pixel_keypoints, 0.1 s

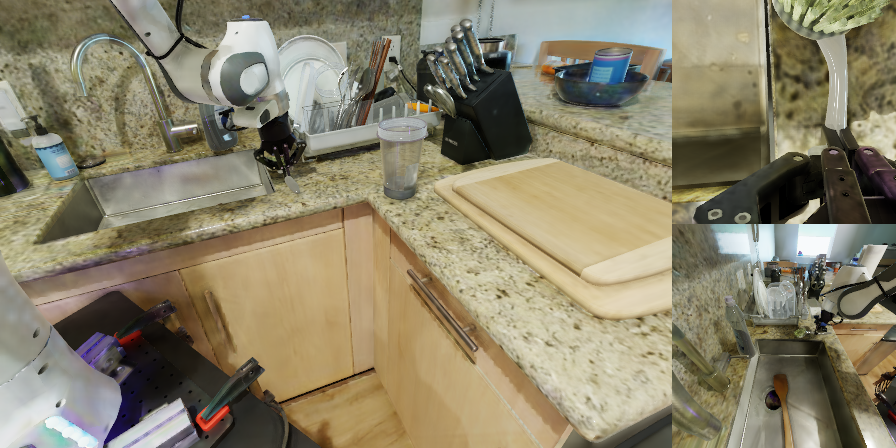R -124 -123 841, 12 73 67, 94 -30 16, 6. Camera 522, -7 -84 -55

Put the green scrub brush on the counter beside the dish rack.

R439365504447430505454428503
